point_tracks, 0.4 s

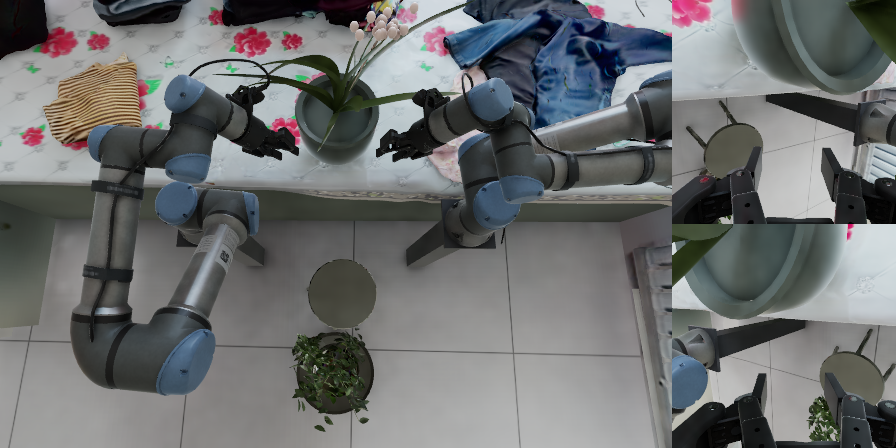R 132 -178 928, -55 19 81, 83 14 54, 50. L -125 -182 929, 54 20 82, 84 -12 -53, 51. Camera 1126, 1 -24 -97
0: (422.2, 137.0, 0.831)
1: (376.9, 151.7, 0.910)
2: (397.4, 158.2, 0.947)
10: (253.5, 134.5, 0.831)
11: (298.1, 150.2, 0.911)
12: (277.0, 156.4, 0.948)

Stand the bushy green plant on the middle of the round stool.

0: (423.0, 148.8, 0.826)
1: (377.5, 162.7, 0.905)
2: (398.1, 168.8, 0.942)
10: (253.0, 146.3, 0.826)
11: (297.7, 161.1, 0.906)
12: (276.5, 166.9, 0.943)
